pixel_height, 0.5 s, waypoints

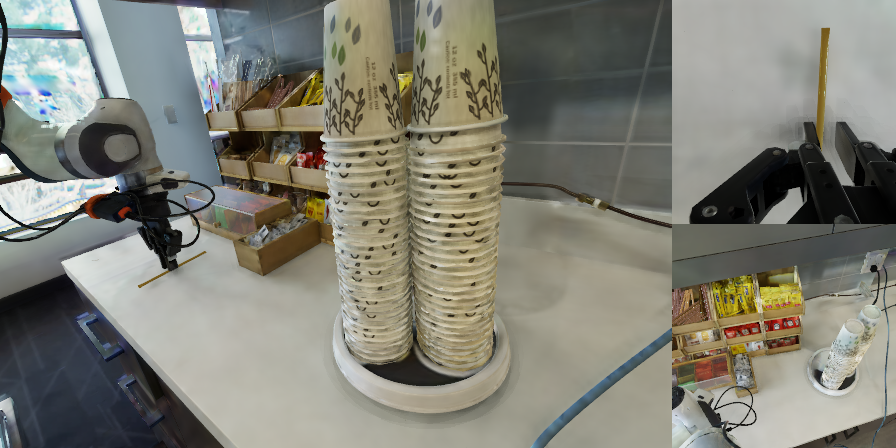R -414 322 647, -1 100 0, -85 -1 53, 20. Camera 341, -4 38 92, 99 11 0

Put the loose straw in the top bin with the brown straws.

R174264012500502499485
